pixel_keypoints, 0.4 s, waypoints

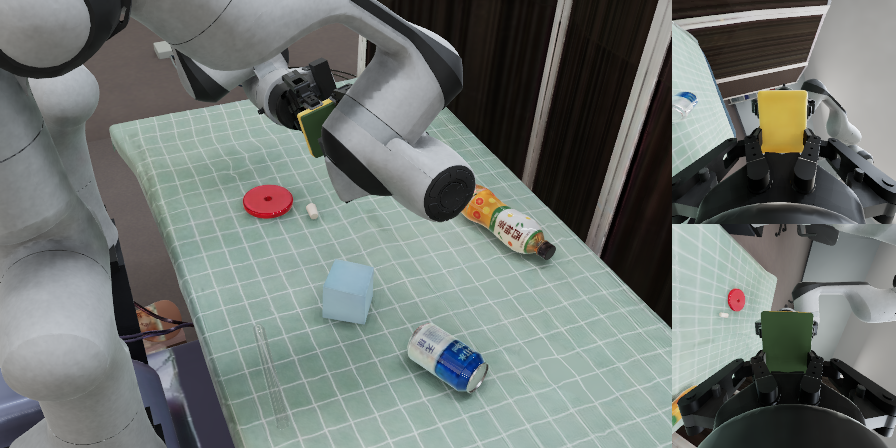R 14 -156 1112, -34 -38 86, -32 -81 -48, 55. L -21 -146 1118, 36 37 -85, -31 -81 -49, 55. Camera 901, 0 -77 -63

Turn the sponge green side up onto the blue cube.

R543369501517374499503320510 L464342505475314499501407505
